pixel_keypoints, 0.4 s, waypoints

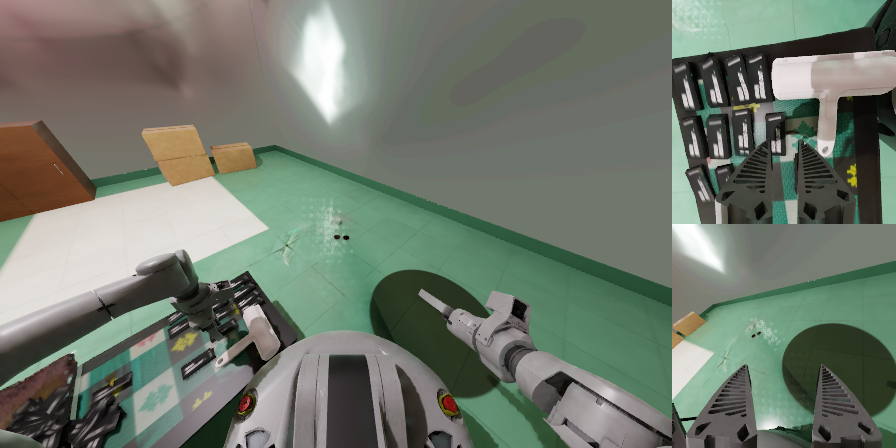R 307 234 545, 2 4 100, 86 51 -3, 119. L -410 371 656, -3 80 60, 61 50 -62, 46. Base. Camera 733, 0 -81 -59

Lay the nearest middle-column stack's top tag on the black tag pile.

R634651501 L374626527389666520384639528 B499500500
